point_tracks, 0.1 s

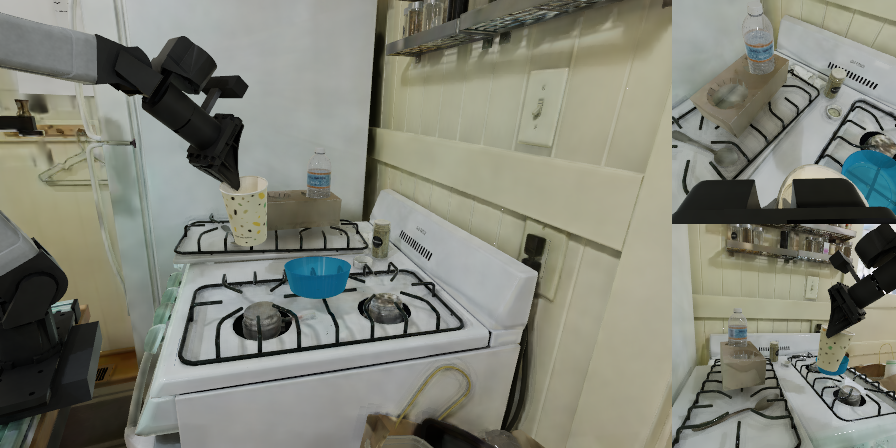R -191 -73 655, 46 40 80, 80 20 -56, 4. Camera 367, 4 -95 -31
0: (181.0, 148.1, 0.559)
1: (229.2, 183.9, 0.662)
2: (237.3, 185.7, 0.648)

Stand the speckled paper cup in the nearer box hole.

0: (183.6, 145.8, 0.565)
1: (223.4, 184.8, 0.670)
2: (232.7, 185.7, 0.661)
